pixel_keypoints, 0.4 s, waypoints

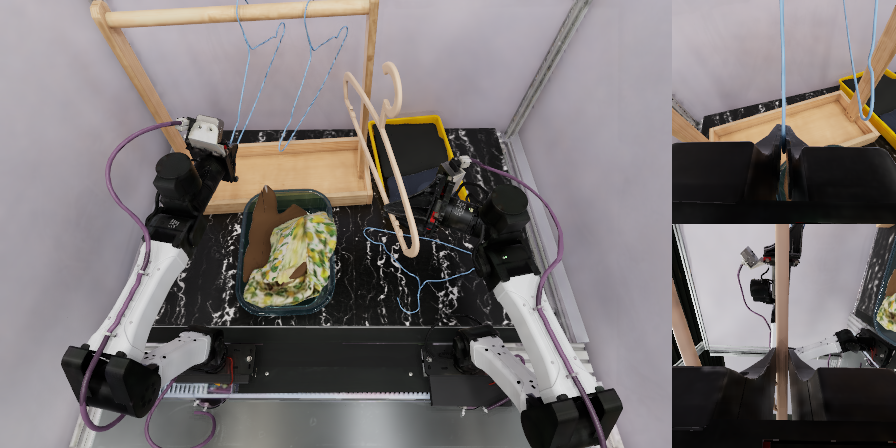R 103 -28 679, -92 -35 19, 1 47 88, 12. L -223 -169 793, 25 -82 51, 97 24 -8, 3. Camera 966, -2 -50 -86

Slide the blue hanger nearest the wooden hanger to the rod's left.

R619512500557474508554482492 L350458480368389485360389482
